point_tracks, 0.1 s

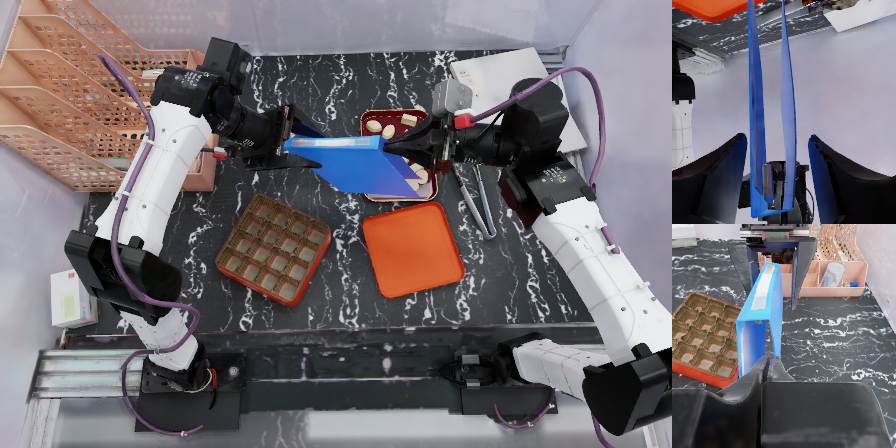R 84 -120 643, -97 -13 18, 16 -97 16, 2. L -36 -124 716, 67 23 70, 16 -97 16, 48. Camera 894, -1 -34 -94
0: (473.2, 153.0, 0.621)
1: (390.3, 151.5, 0.641)
2: (392.4, 138.1, 0.644)
10: (257.2, 122.5, 0.632)
11: (317.8, 131.6, 0.722)
12: (310.9, 169.9, 0.711)

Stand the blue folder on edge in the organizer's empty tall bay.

0: (473.1, 152.9, 0.621)
1: (390.4, 150.9, 0.641)
2: (392.3, 138.4, 0.644)
10: (257.5, 122.9, 0.635)
11: (315.7, 144.4, 0.721)
12: (313.2, 158.1, 0.717)
